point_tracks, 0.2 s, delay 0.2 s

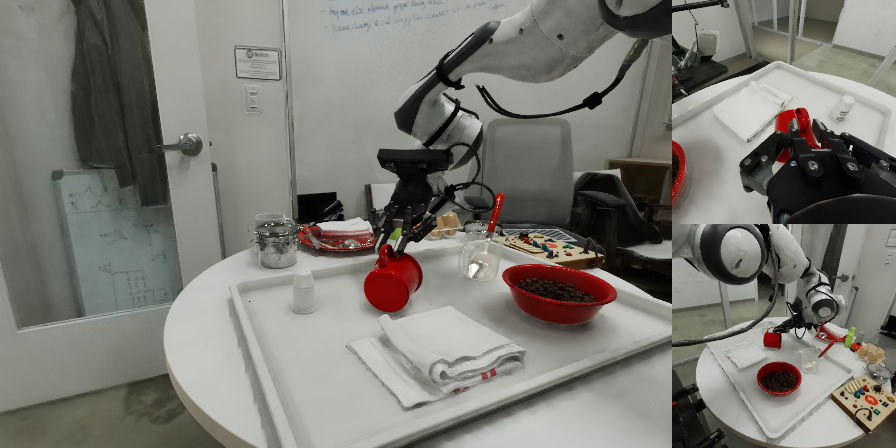R 93 44 646, -41 69 -60, -87 -11 48, 26. Camera 311, -1 -97 -25
0: (408.3, 204.3, 0.717)
1: (400.8, 250.7, 0.635)
2: (376.6, 247.0, 0.657)

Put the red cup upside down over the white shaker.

0: (409.0, 184.3, 0.661)
1: (409.3, 248.3, 0.617)
2: (383.7, 245.1, 0.637)
